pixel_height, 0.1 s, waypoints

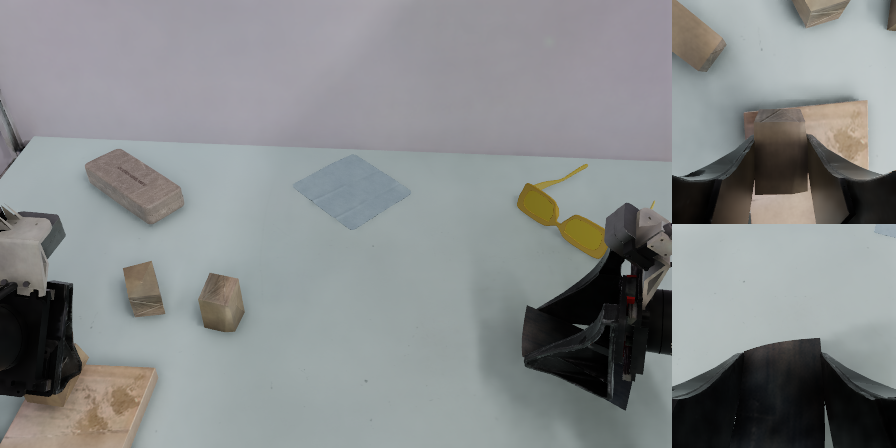R 214 468 362, -89 26 38, 39 1 92, 61. L -281 498 348, 10 70 71, 99 -1 -13, 38. Camera 565, 1 67 75, 100 -1 0

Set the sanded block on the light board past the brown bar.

R543334097500499500482 L049353068502496501462
